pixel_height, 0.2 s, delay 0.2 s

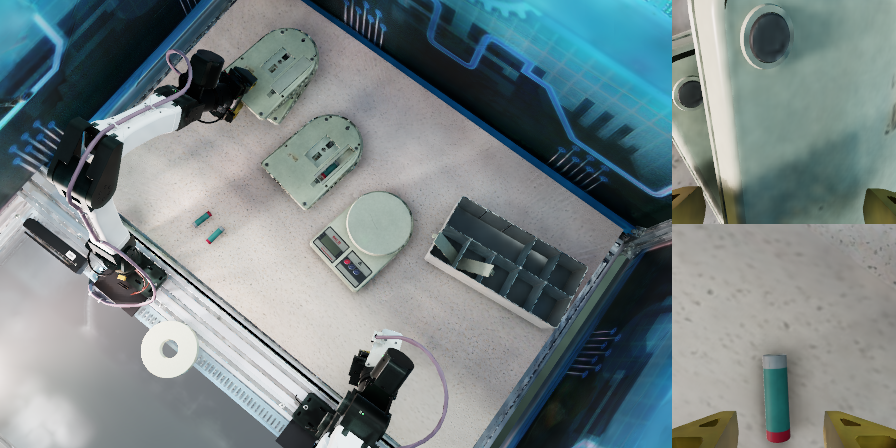R 87 1214 -21, 14 90 41, 96 -2 -29, 30. L -212 1216 584, 46 77 44, 54 -64 55, 60. Camera 1281, 0 98 22, 100 0 0

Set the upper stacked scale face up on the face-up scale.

R374362055498496503499 L249088074505500496501
